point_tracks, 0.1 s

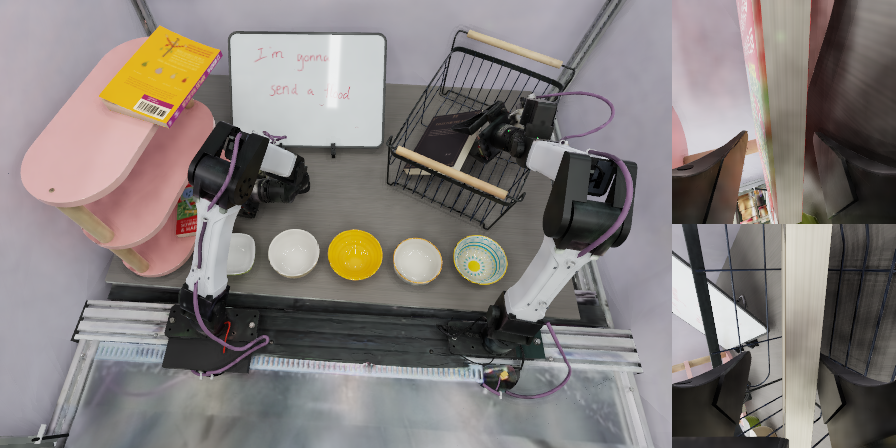R 317 -221 976, -41 -43 81, 52 62 59, 60. L -292 -55 987, -91 -5 40, 35 43 84, 58. Camera 887, 0 -46 -89
0: (498.0, 148.9, 0.880)
1: (457.2, 123.5, 0.953)
2: (467.6, 147.5, 1.000)
10: (260.2, 203.6, 0.938)
11: (229.6, 209.2, 1.020)
12: (211.2, 194.6, 0.954)

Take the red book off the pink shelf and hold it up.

0: (494.4, 155.0, 0.900)
1: (452.9, 133.5, 0.986)
2: (473.4, 163.0, 1.031)
10: (260.4, 200.1, 0.929)
11: (230.4, 204.9, 1.013)
12: (211.4, 190.7, 0.947)
